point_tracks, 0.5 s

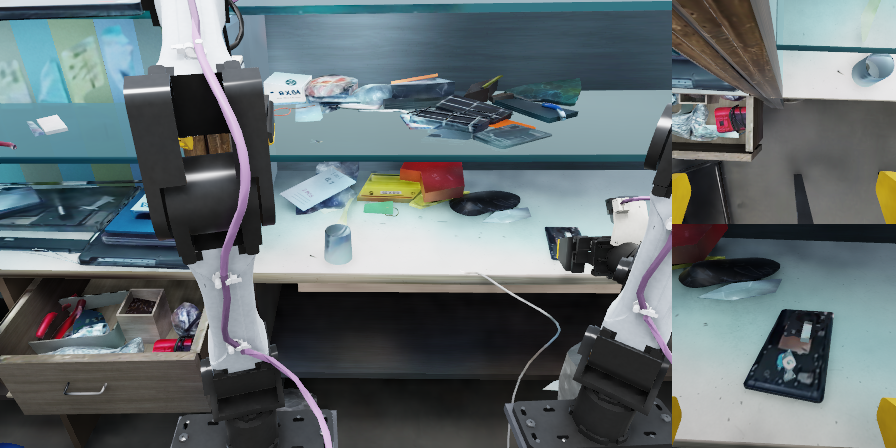R 459 36 838, -3 -23 97, 100 -3 2, 92. L -161 -121 684, -1 52 85, 100 -1 1, 93. Camera 540, -1 -86 -51
0: (638.5, 266.1, 0.722)
1: (563.3, 245.5, 0.837)
2: (626.0, 243.6, 0.839)
10: (205.7, 75.0, 0.582)
11: (263.9, 140.1, 0.685)
12: (185.6, 140.8, 0.683)

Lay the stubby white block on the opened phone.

0: (639.2, 268.0, 0.720)
1: (563.4, 247.9, 0.836)
2: (626.0, 246.4, 0.839)
10: (205.7, 75.0, 0.581)
11: (263.9, 140.0, 0.685)
12: (185.6, 140.7, 0.683)
